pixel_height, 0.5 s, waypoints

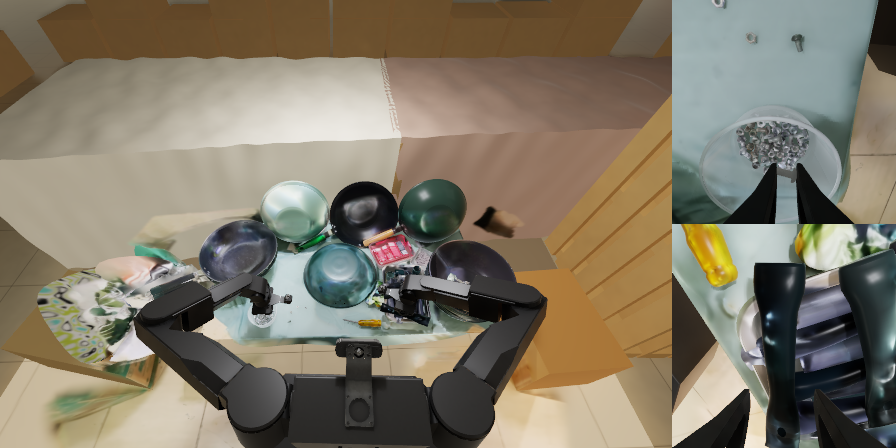R 244 1081 489, 0 100 0, 34 0 94, 42. L -268 1090 484, 0 100 -2, 3 -2 -100, 13. Camera 1171, -1 77 64, 100 1 0

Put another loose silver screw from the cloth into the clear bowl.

R403308090500500500501 L264312057502500500487
